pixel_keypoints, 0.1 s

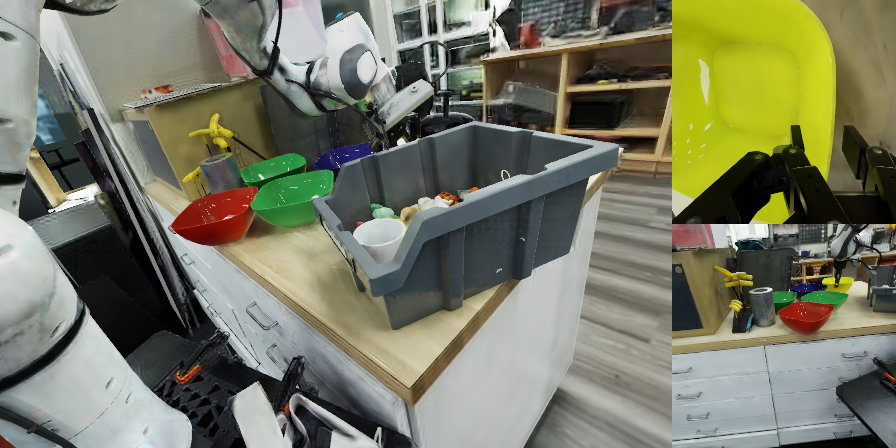R 180 -165 812, 51 64 57, -78 62 1, 35. Camera 351, -22 -86 -46

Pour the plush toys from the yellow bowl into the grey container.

R541310456578358459547393459
